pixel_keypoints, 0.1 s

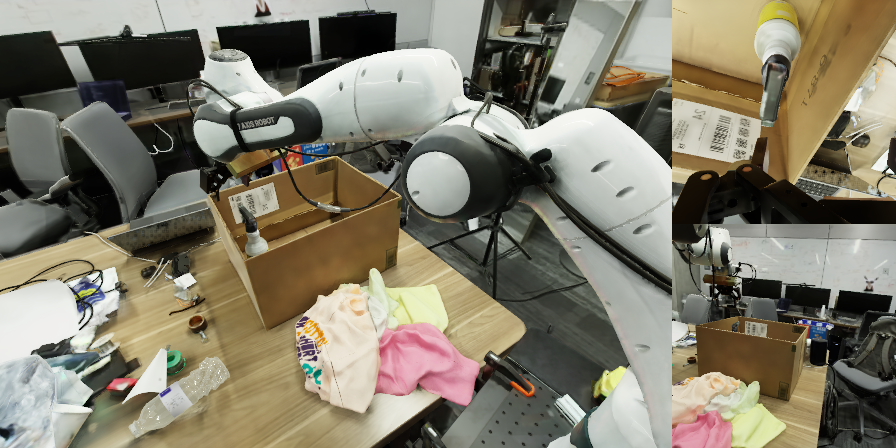R -266 -81 838, -21 64 74, -65 48 -59, 83. Camera 754, -6 -81 -58

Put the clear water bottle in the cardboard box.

R379418435396464439372499425
